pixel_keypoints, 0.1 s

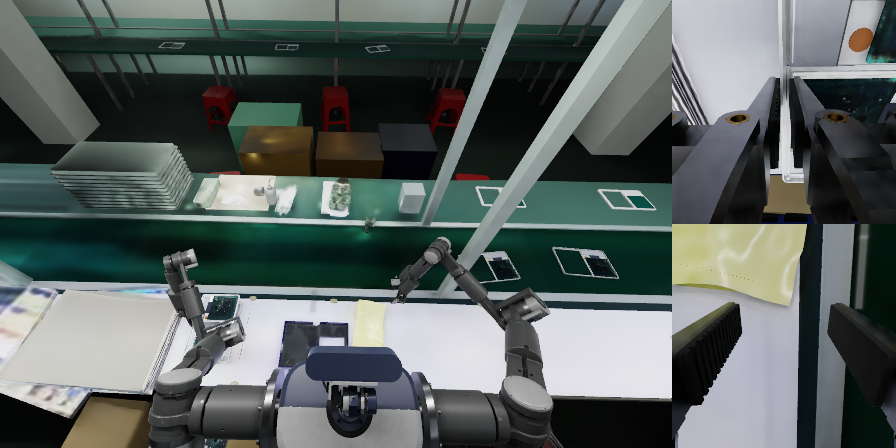R 249 314 1221, -26 60 75, 3 -77 63, 57. L -612 424 1191, -1 84 54, 100 2 -1, 6. Camera 1263, 1 -63 -77

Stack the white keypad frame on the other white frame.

R568588500557621497555592503 L351621504360648504357649503
